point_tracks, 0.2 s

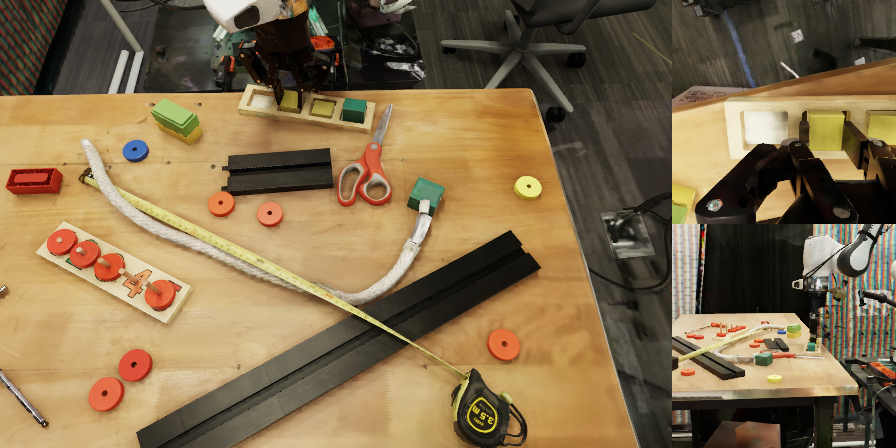R -72 -202 686, 0 47 88, 98 18 -9, 27. Camera 541, -1 -46 -89
0: (282.1, 32.2, 0.580)
1: (276.3, 95.0, 0.688)
2: (304.8, 99.4, 0.683)

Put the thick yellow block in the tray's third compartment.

0: (282.4, 30.8, 0.577)
1: (272.6, 93.5, 0.686)
2: (309.1, 99.1, 0.680)
